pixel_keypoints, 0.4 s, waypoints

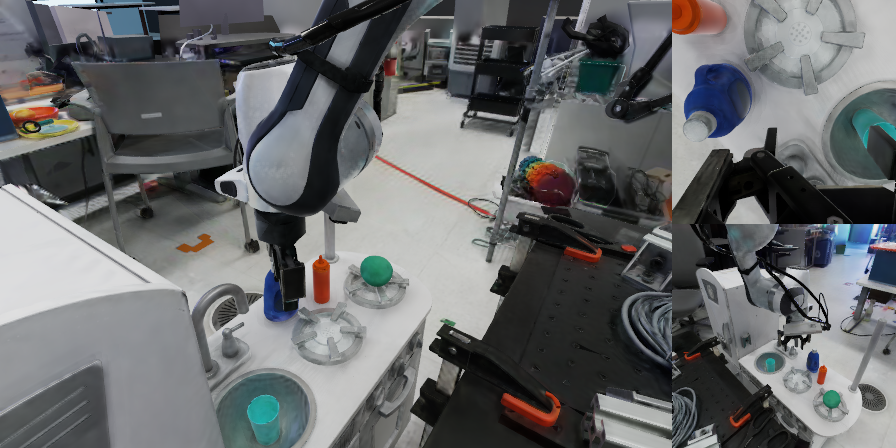R -81 108 636, -1 86 52, 32 49 -81, 70. Camera 558, 0 -86 -52

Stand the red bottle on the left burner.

R480440651474509631491549643
